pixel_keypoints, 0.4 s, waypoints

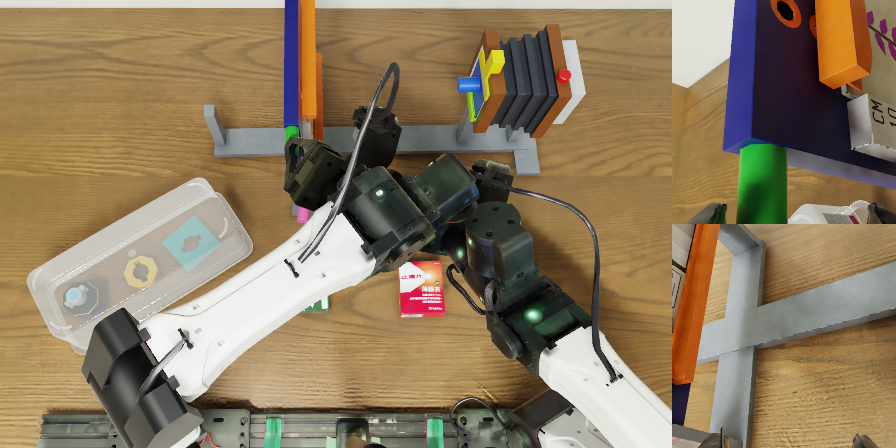R 128 -37 765, -32 -60 73, 85 15 50, 36. L -36 -85 673, -48 -57 66, 67 24 70, 40. Camera 890, 1 -33 -94

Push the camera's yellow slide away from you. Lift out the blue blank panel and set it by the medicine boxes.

R660525484598437486629448486 L521477500488407503451381498
